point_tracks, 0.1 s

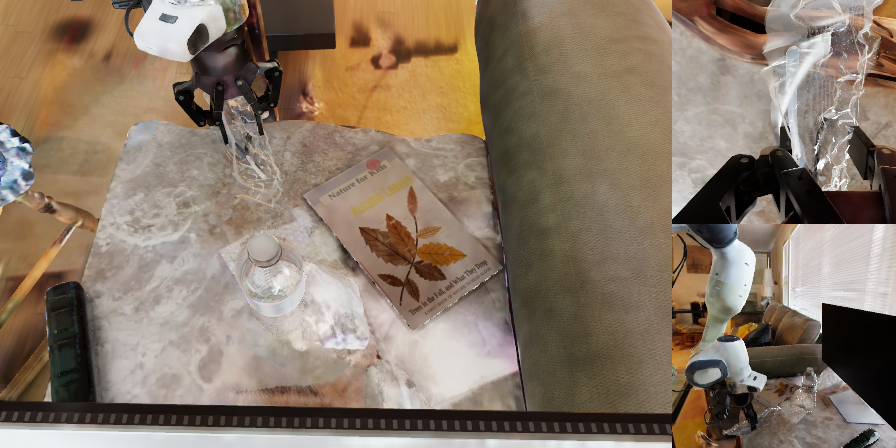R -132 -132 679, 5 59 80, 95 -29 15, 46. Camera 575, 0 -46 -89
0: (221.4, 56.0, 0.583)
1: (218.9, 136.6, 0.674)
2: (264.9, 124.3, 0.684)

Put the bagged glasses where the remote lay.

0: (220.7, 56.7, 0.583)
1: (231.9, 133.8, 0.677)
2: (250.2, 129.0, 0.681)
